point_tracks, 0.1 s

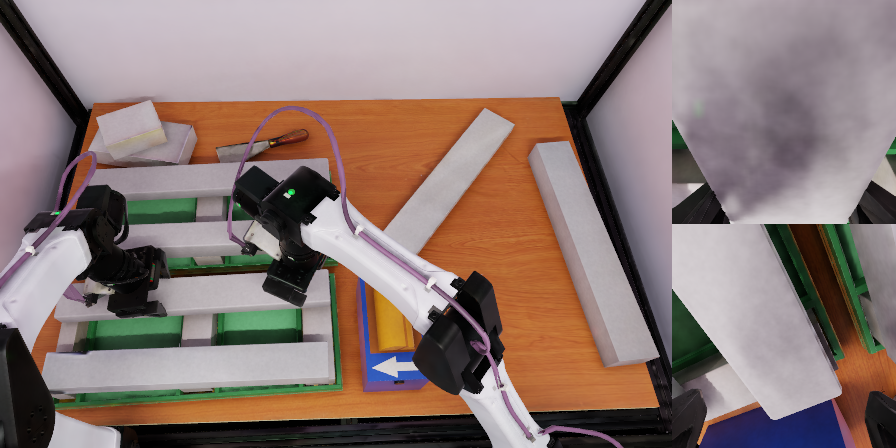R -55 84 797, -3 46 89, 41 -80 43, 83. L -299 123 827, 24 46 86, -6 -88 48, 57. Camera 870, 2 -47 -88
0: (300.1, 244.0, 0.691)
1: (288.6, 301.8, 0.775)
2: (316.1, 249.2, 0.819)
10: (117.3, 269.4, 0.724)
11: (164.2, 274.8, 0.845)
12: (158.9, 317.3, 0.808)

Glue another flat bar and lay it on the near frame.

0: (300.4, 244.3, 0.692)
1: (289.1, 302.2, 0.776)
2: (316.6, 249.5, 0.821)
10: (118.4, 268.5, 0.726)
11: (164.1, 276.7, 0.845)
12: (159.7, 312.8, 0.814)
